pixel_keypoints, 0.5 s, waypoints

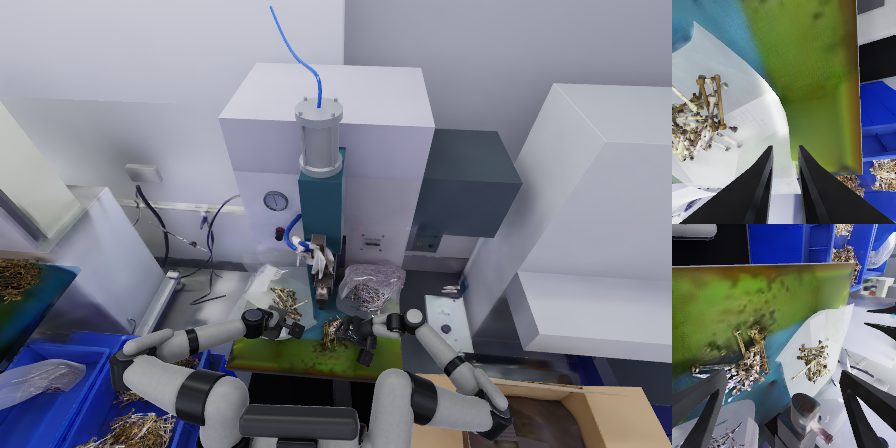R 35 379 1079, -67 47 58, -74 -51 -44, 90. L -206 371 1119, 2 60 80, -33 76 -56, 19. Camera 1201, 0 -69 -72

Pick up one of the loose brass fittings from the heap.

R537654500521677498499661502 L448619605453637607457627597
